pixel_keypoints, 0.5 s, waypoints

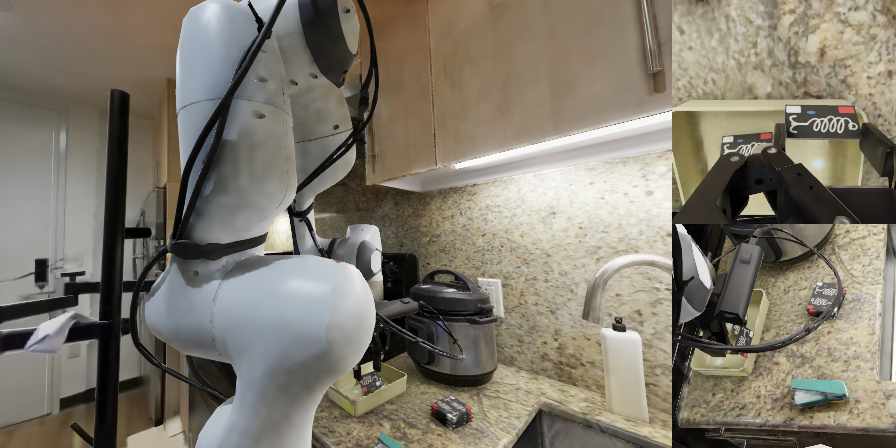R 75 348 637, 4 100 -5, -81 0 -58, 55. Camera 404, -4 -100 6

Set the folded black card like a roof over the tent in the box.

R532634588544699578526712587
